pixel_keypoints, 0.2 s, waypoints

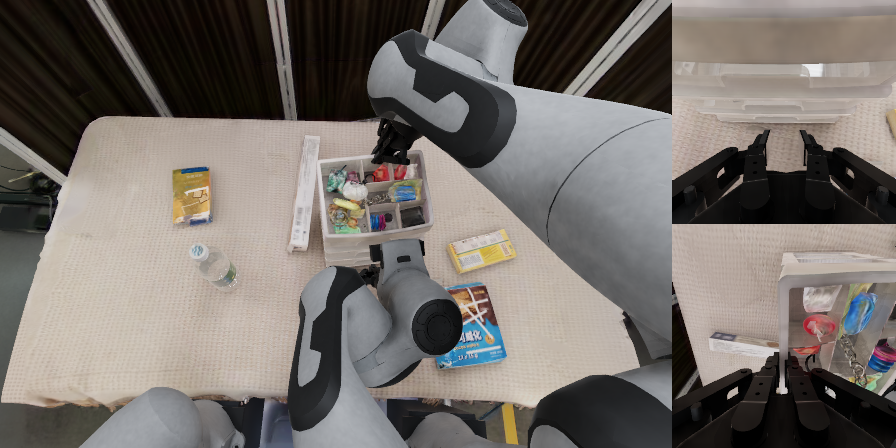R 85 -136 712, -35 37 86, 11 93 -35, 5. L 101 96 771, -8 -9 99, 99 -11 7, 31. Camera 849, 1 -37 -93

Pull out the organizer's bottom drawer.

R573347512541398508543410511 L554594536553570531531574531
